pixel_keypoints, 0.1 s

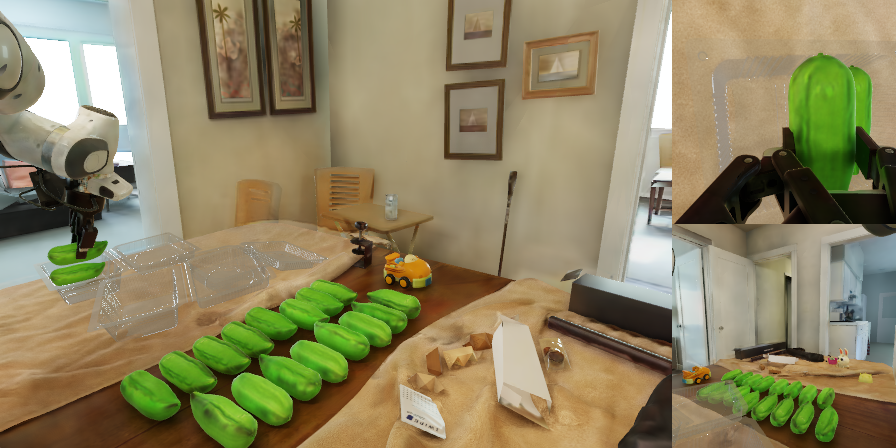R -614 60 1009, -35 87 36, -62 -50 60, 46. Camera 435, -2 -96 -27

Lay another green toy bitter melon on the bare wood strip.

R251472501245543512243534489
